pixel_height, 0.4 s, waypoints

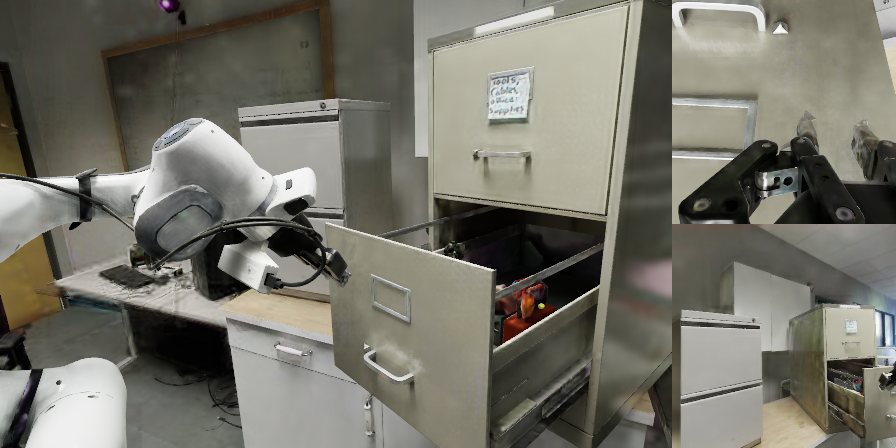R -13 248 627, 53 73 43, -62 -1 78, 35. Camera 602, -1 24 97, 100 6 0

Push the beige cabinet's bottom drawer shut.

R341272358499502499501
